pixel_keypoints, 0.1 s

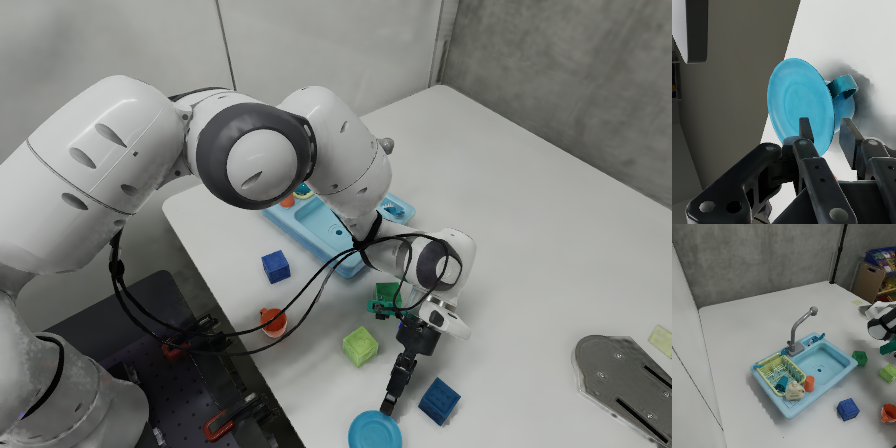R 97 336 721, -42 90 -8, 25 20 95, 27. Camera 828, 0 -67 -75

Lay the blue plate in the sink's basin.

R576688501549783501553772508
